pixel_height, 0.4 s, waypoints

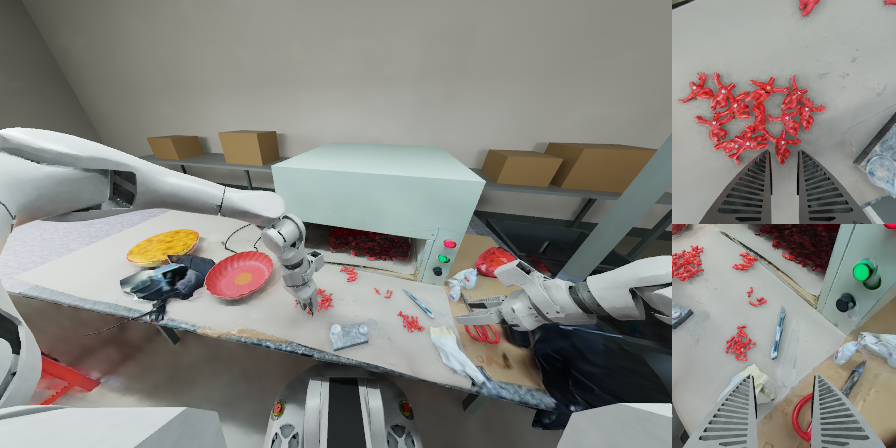R 382 496 346, -33 82 46, 81 0 58, 72. L -91 569 407, 8 99 11, 81 0 -58, 33. Base. Camera 594, 0 50 87, 100 0 0

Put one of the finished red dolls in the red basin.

R468312098500500500501 L310310022499501500486 B500500500
